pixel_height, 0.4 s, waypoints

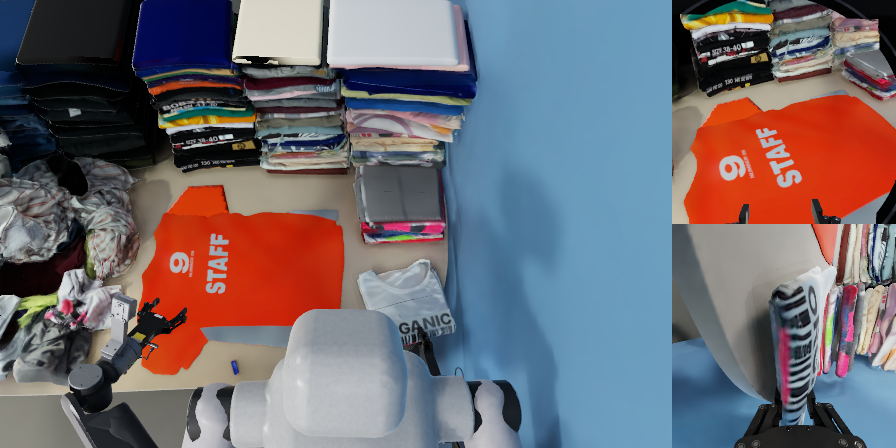R 244 1219 244, -15 39 91, -6 -92 38, 24. L -408 1079 282, 28 57 77, 94 0 -34, 70. Camera 1252, 1 90 43, 100 -1 0

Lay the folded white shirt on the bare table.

R420336025498500500476
